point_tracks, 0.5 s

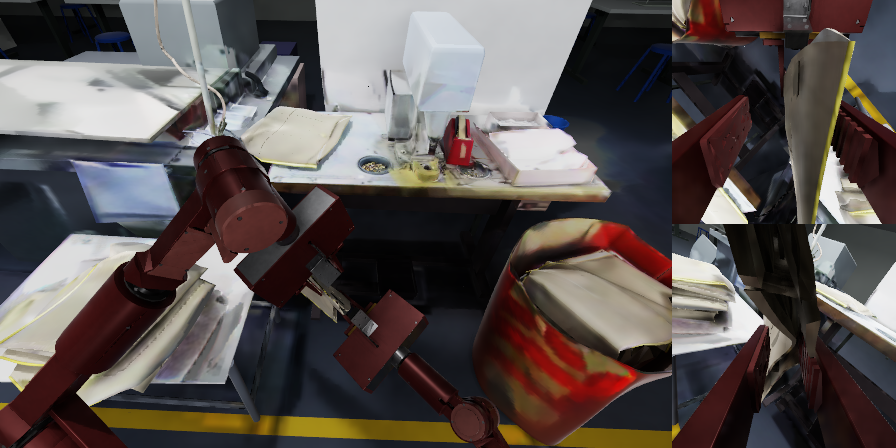R 10 159 659, -62 -43 65, 68 -72 17, 18. L -17 90 543, 30 49 82, -67 71 -18, 45. Base. Head 0 43. Camera 580, 1 -73 -68
0: (382.4, 340.4, 0.581)
1: (334.4, 308.4, 0.656)
2: (347.0, 294.3, 0.663)
10: (298.1, 246.0, 0.445)
11: (313.1, 291.5, 0.537)
12: (339.1, 262.9, 0.549)
base: (0.000, 0.000, 0.000)
head: (0.000, 0.742)

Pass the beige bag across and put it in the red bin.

0: (382.0, 340.4, 0.580)
1: (337.0, 304.9, 0.656)
2: (343.6, 297.5, 0.659)
10: (296.5, 244.6, 0.441)
11: (311.9, 290.2, 0.533)
12: (338.5, 261.4, 0.544)
head: (0.000, 0.741)
